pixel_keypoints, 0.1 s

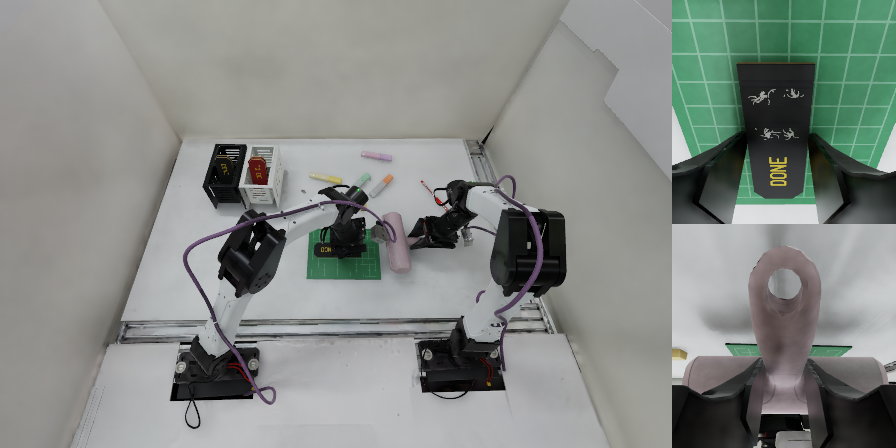R 232 52 905, -35 51 79, 6 85 -52, 29. L 20 73 931, 28 51 81, 0 85 -53, 49. Camera 852, 0 -52 -85

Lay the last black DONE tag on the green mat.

R603495500577522491579530508 L495506498507548501506523495
